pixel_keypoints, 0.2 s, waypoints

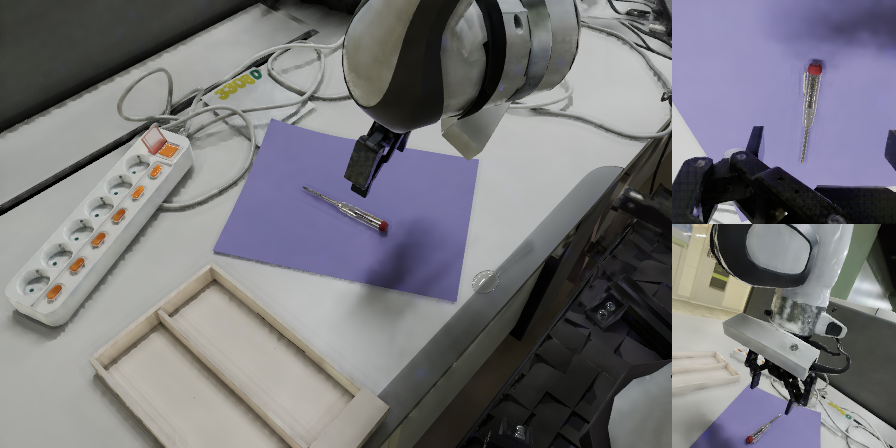R 52 -66 703, -15 54 83, -53 66 -53, 88. Camera 608, 0 -64 -77

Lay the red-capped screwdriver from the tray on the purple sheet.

R572312491570381493525464488
